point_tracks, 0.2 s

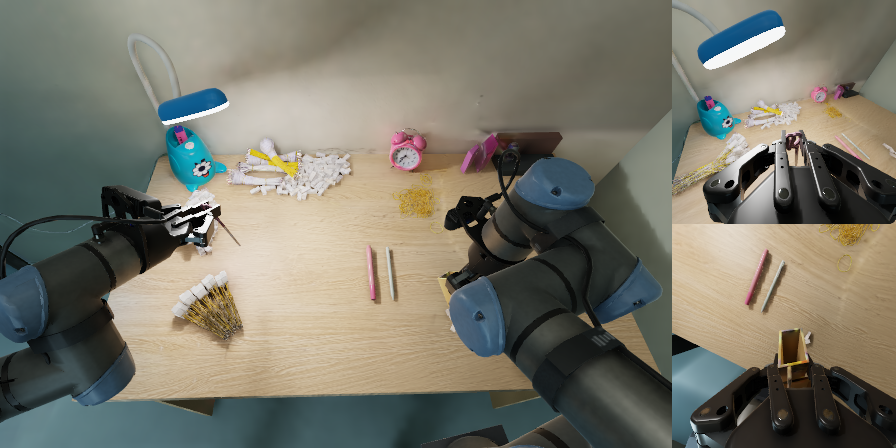R 246 123 678, -8 56 82, 87 -36 33, 39. L -233 -26 644, 42 -40 81, 90 30 -31, 22. Camera 775, 1 -54 -84
0: (490.6, 257.7, 0.580)
1: (451.4, 294.1, 0.668)
2: (474.4, 281.3, 0.688)
10: (154.2, 238.3, 0.546)
11: (218.1, 213.1, 0.637)
12: (200.3, 206.5, 0.650)

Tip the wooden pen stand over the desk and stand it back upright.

0: (450.0, 219.7, 0.611)
1: (416.3, 253.7, 0.704)
2: (422.1, 248.7, 0.714)
10: (154.1, 238.4, 0.546)
11: (213.4, 211.4, 0.641)
12: (204.8, 208.3, 0.647)
